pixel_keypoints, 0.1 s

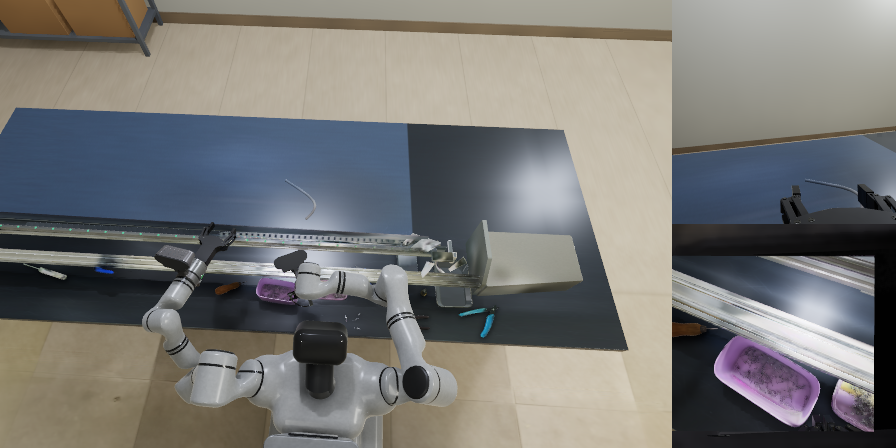R -118 237 1289, -15 30 94, 93 -29 24, 5. L -350 18 1184, 28 -68 67, 96 25 -14, 66. Camera 1325, 0 -47 -88

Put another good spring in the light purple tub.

R452593498448598501452598498
